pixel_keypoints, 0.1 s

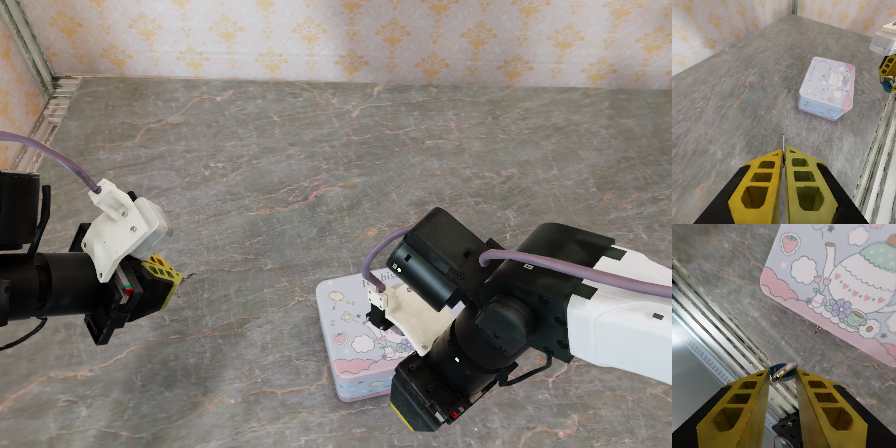R 87 177 604, -26 59 76, 73 -39 56, 23. L -172 56 626, 67 2 74, 56 65 -52, 1. Camera 697, -2 -62 -78

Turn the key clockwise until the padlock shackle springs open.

R645661514565726523575707504 L247599514372606484368589482
